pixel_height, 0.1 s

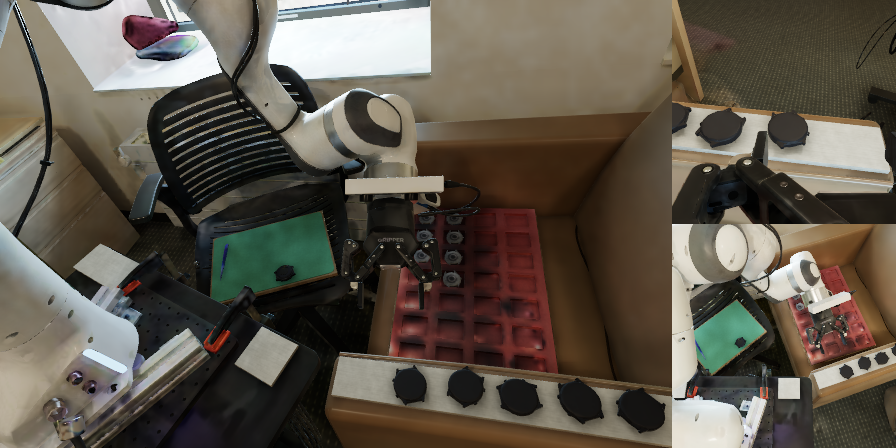R -15 510 314, -12 43 -90, -99 -4 11, 85. Camera 545, -13 71 70, 98 19 0

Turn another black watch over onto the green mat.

R402327016481498498499
